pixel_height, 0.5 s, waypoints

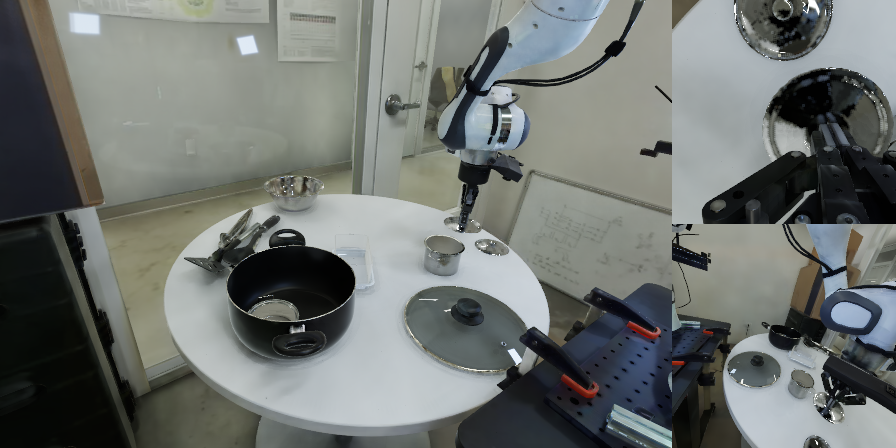R 357 429 886, -1 100 0, -31 0 -95, 2. Camera 515, 1 45 89, 100 -3 0

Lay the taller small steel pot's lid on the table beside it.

R459230054499513499498
